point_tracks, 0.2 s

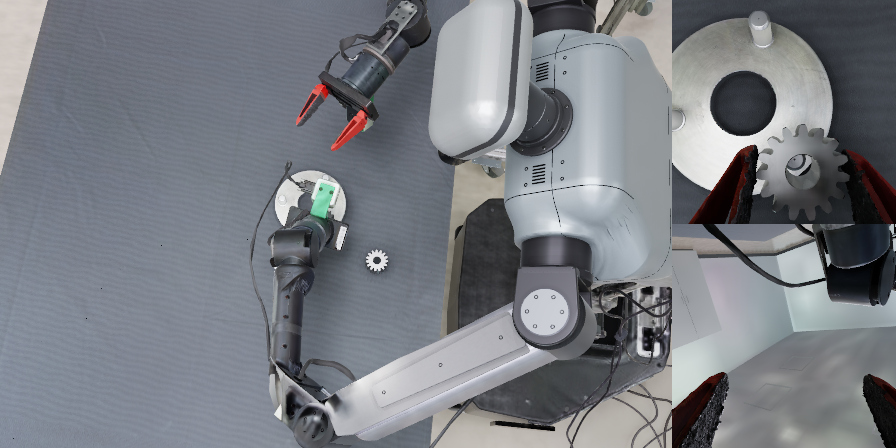R -25 -152 1209, -63 77 -8, 72 54 -43, 68. L -26 -5 1415, 16 -20 97, 94 31 -10, 42. Camera 1408, 0 -29 -96
0: (367.3, 71.2, 1.219)
1: (300.7, 115.2, 1.228)
2: (340.0, 142.2, 1.190)
10: (309.4, 235.0, 1.299)
11: (338.0, 226.6, 1.412)
12: (306.6, 216.1, 1.418)

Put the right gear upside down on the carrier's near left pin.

0: (367.2, 71.2, 1.219)
1: (300.6, 115.2, 1.228)
2: (339.9, 142.1, 1.191)
10: (309.0, 235.6, 1.303)
11: (333.8, 225.8, 1.417)
12: (309.9, 217.9, 1.422)
